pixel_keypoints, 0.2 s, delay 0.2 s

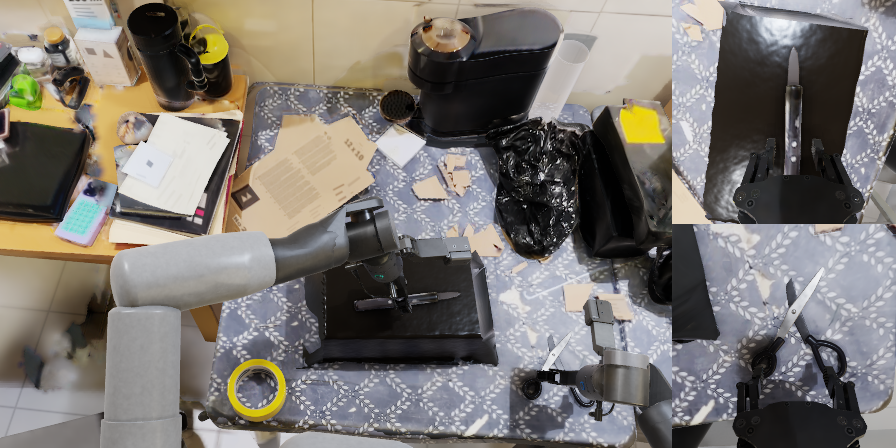R 421 289 1147, 1 24 97, 99 14 -5, 68. L 124 129 1130, 29 43 86, 13 87 -48, 42. Camera 1200, 2 -48 -87

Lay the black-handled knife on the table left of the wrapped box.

R750732500704727500748737500 L556571507573628508567585505
